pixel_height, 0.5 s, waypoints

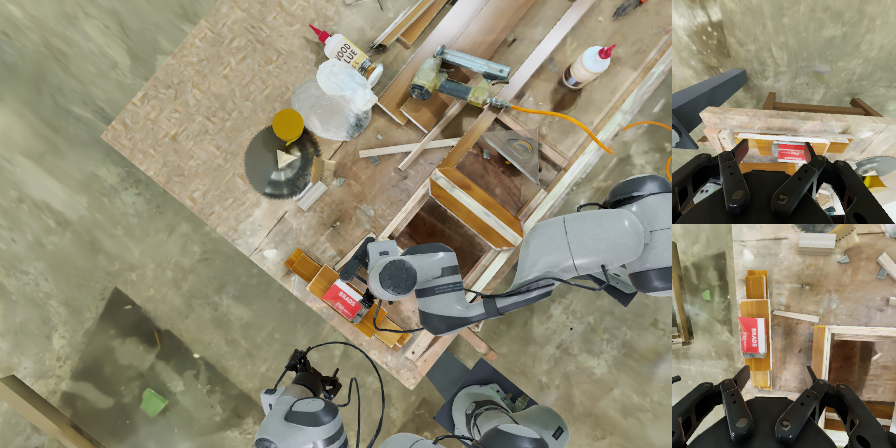R 103 1291 -57, -4 100 -6, 62 7 79, 88. L -40 1344 -262, 27 90 35, -79 0 61, 88. Camera 1494, 0 100 7, 100 0 0

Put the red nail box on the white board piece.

done
